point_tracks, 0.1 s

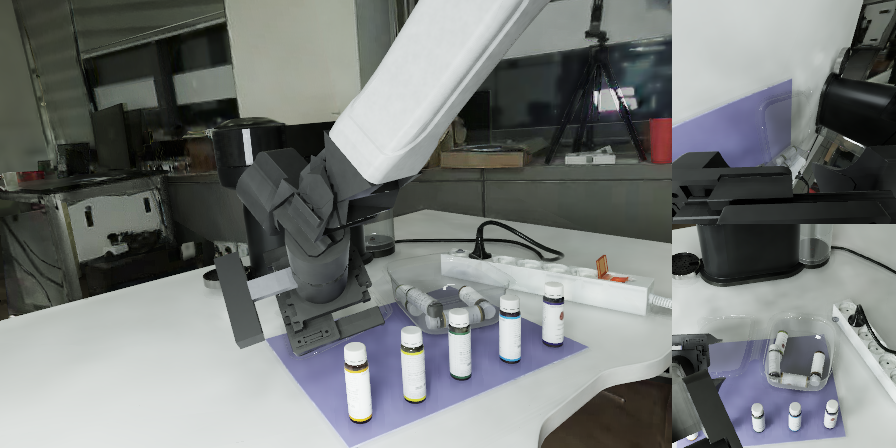R 24 87 564, 0 48 88, -35 -82 45, 74. Camera 294, -9 -97 -22
0: (360.3, 253.0, 0.458)
1: (369.7, 328.2, 0.543)
2: (342.0, 261.2, 0.585)

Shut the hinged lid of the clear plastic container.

0: (360.5, 259.0, 0.460)
1: (369.3, 333.3, 0.544)
2: (341.8, 266.1, 0.586)
